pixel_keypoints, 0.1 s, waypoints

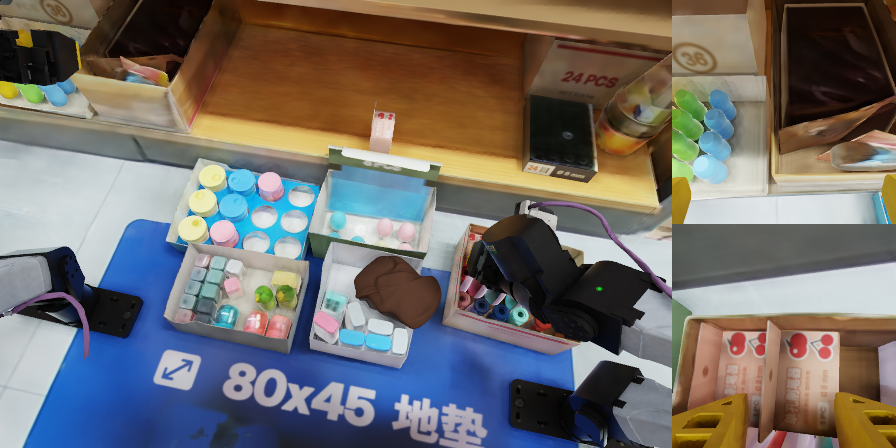R 252 53 683, 1 -19 98, 96 27 5, 39. L -410 -244 590, 17 -43 89, 98 18 -10, 93. Camera 703, 0 -47 -88

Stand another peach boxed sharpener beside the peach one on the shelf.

R690585499646543499668553498 L130245500
